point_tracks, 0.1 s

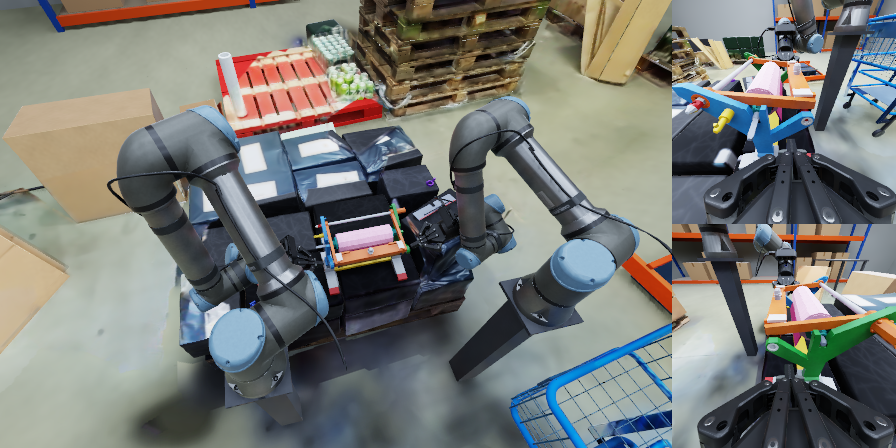R 287 78 1212, -84 46 29, -22 -78 59, 0. L -58 142 1168, 85 15 51, 22 78 -59, 0. Camera 1146, -1 -61 -79
0: (444.8, 230.4, 1.177)
1: (415.2, 247.5, 1.206)
2: (413.3, 243.1, 1.218)
10: (288.5, 261.0, 1.107)
11: (320.2, 266.6, 1.162)
12: (319.2, 261.8, 1.174)

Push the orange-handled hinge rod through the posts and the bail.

0: (443.4, 230.8, 1.176)
1: (413.8, 247.9, 1.205)
2: (411.8, 243.5, 1.217)
10: (290.3, 261.0, 1.107)
11: (322.0, 266.6, 1.162)
12: (320.9, 261.8, 1.174)
